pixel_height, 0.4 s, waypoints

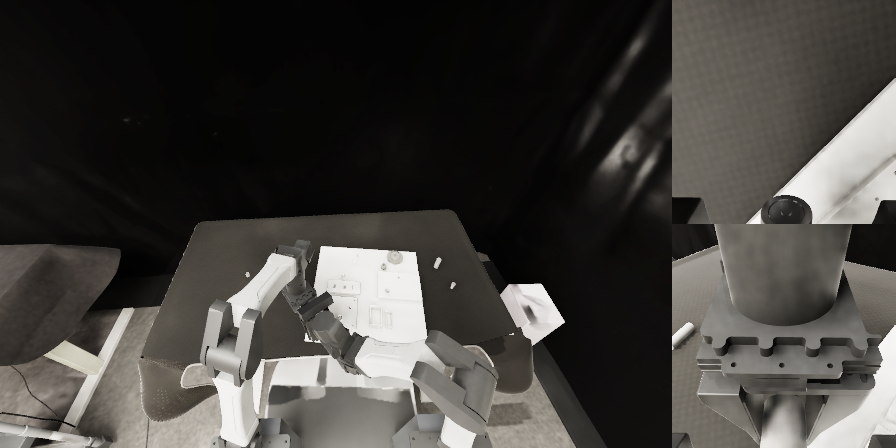R -93 796 366, -54 38 75, 81 0 59, 30. L -110 792 391, -5 100 7, 81 0 58, 30. Camera 865, -1 72 70, 100 2 0

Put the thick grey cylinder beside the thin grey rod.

R311318070500500500470 L306310074500500500470
